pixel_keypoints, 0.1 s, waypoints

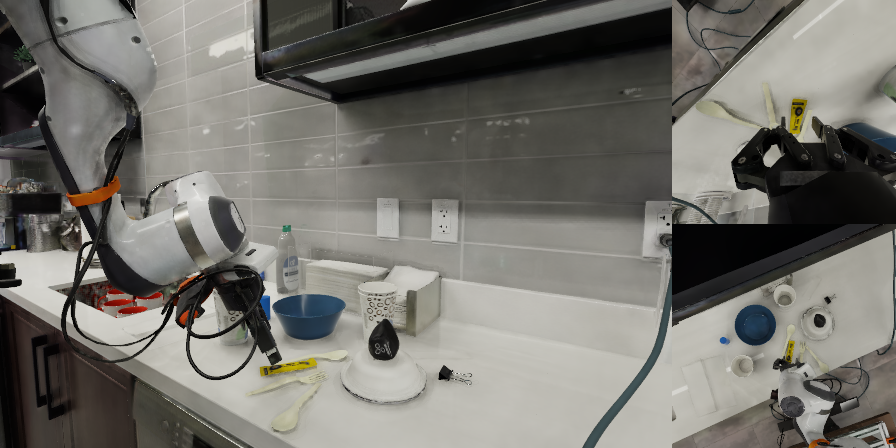R -118 235 671, 35 89 28, -34 -16 93, 52. Camera 345, -1 -100 -10

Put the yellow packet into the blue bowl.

R408610502438705505431676504
